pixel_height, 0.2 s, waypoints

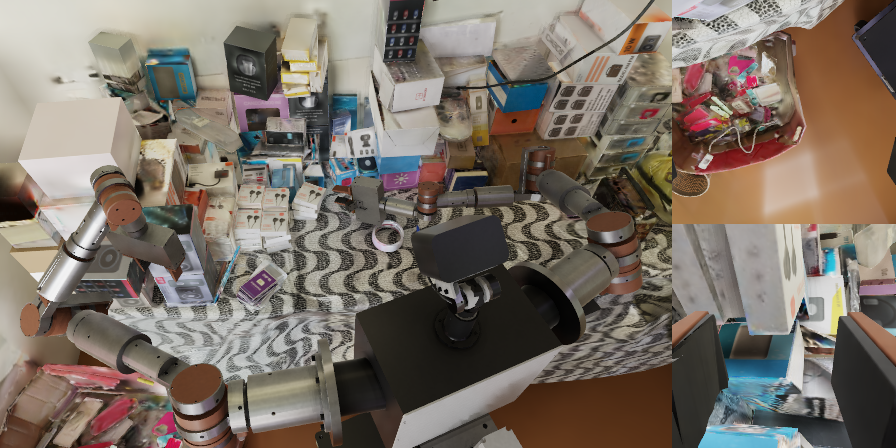R -3 1107 963, -88 20 42, -13 -97 19, 37. L -395 889 560, 2 100 -1, 94 -2 -34, 72. Camera 1210, -1 79 61, 100 1 0

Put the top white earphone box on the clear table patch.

R337199100512491498501
